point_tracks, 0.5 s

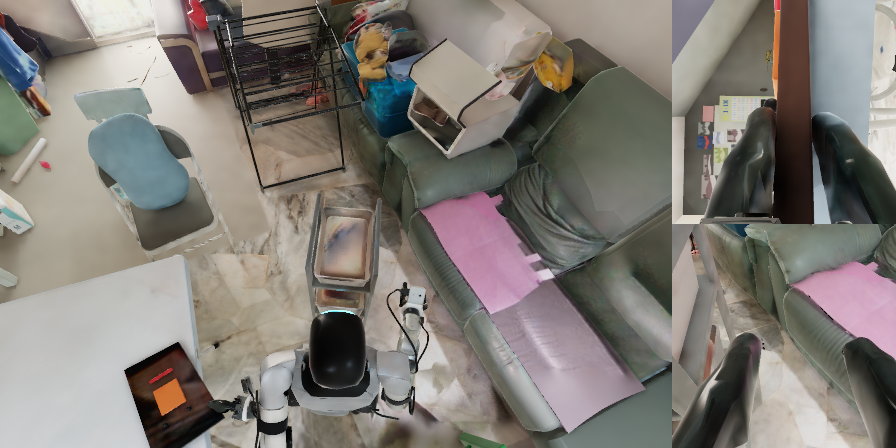R 256 213 1195, 22 -58 79, 97 21 -12, 44. L -357 536 1070, -99 -12 8, 1 54 84, 18. Camera 1941, 1 -53 -84
0: (411.7, 317.2, 1.101)
1: (404.2, 286.6, 1.199)
2: (423.6, 291.0, 1.191)
10: (254.3, 412.3, 1.060)
11: (216.5, 406.6, 1.086)
12: (212.9, 405.0, 1.054)

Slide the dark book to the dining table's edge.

0: (411.7, 317.2, 1.101)
1: (404.1, 286.5, 1.199)
2: (423.7, 291.1, 1.191)
10: (254.4, 413.9, 1.059)
11: (216.1, 406.5, 1.079)
12: (214.1, 405.7, 1.062)
